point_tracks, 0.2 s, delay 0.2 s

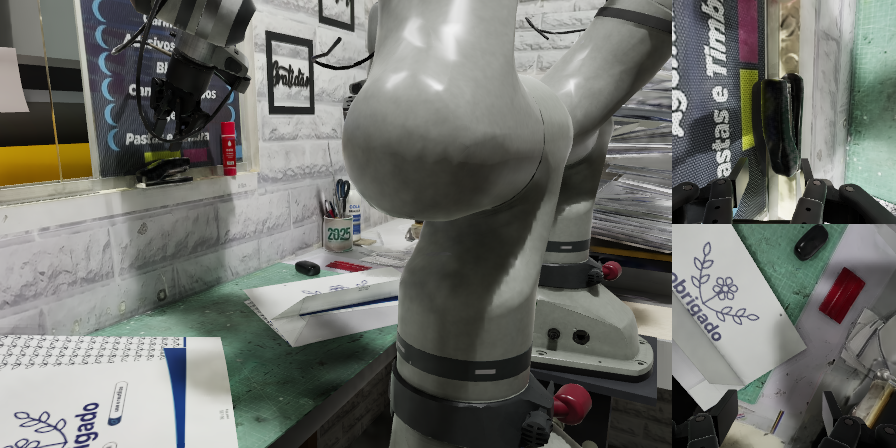R 114 -91 1098, 3 91 42, 5 -42 90, 71. L -319 -161 984, -44 78 45, 73 60 -33, 48. Camera 372, 0 -98 -20
0: (391.0, 124.3, 1.047)
1: (391.0, 188.4, 1.057)
2: (389.3, 173.4, 1.139)
10: (186.8, 81.2, 0.930)
11: (178.0, 148.5, 0.972)
12: (155.9, 128.9, 0.995)

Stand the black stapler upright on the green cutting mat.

0: (388.7, 134.1, 1.005)
1: (389.8, 200.8, 1.014)
2: (381.2, 184.5, 1.096)
10: (183.2, 80.3, 0.933)
11: (174.5, 147.4, 0.976)
12: (153.0, 127.3, 1.000)
